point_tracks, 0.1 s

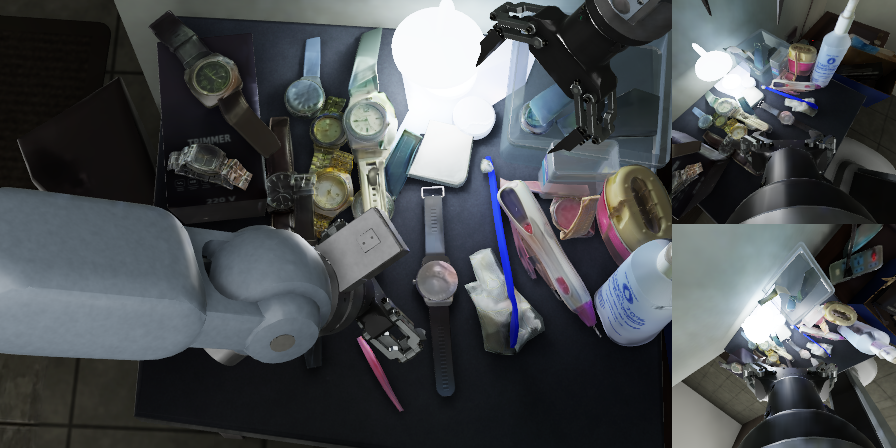R 166 -109 959, -34 35 88, 63 78 -7, 103. L 60 67 1039, 38 5 93, 52 82 -26, 103. Camera 1101, 0 -30 -95
0: (582.7, 44.6, 0.854)
1: (471.1, 58.2, 0.963)
2: (554.2, 158.9, 0.955)
10: (352.6, 290.3, 0.928)
11: (427.8, 340.7, 1.023)
12: (363.4, 239.8, 1.055)

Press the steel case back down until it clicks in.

0: (582.7, 44.4, 0.854)
1: (471.1, 57.7, 0.963)
2: (554.4, 158.7, 0.955)
10: (354.9, 288.4, 0.925)
11: (430.8, 339.1, 1.020)
12: (366.0, 238.2, 1.052)
